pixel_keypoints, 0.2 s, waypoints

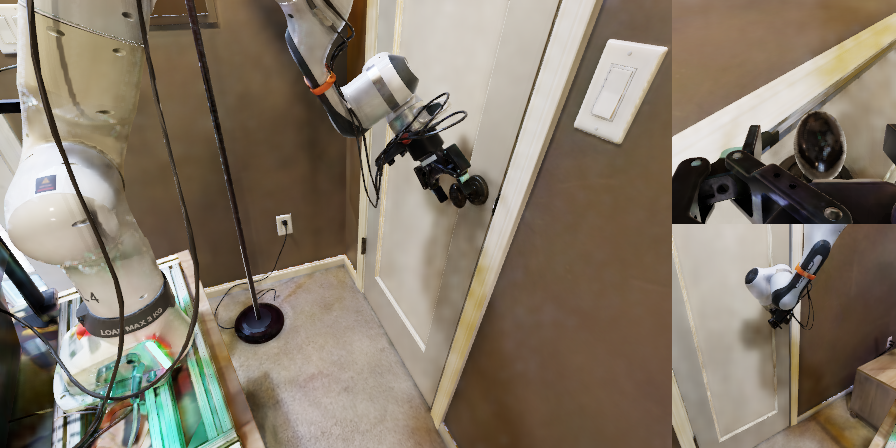R 265 -57 750, 52 85 1, -25 14 96, 89. Camera 1285, -1 -81 -59

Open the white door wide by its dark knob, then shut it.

R592392498636453497606469497
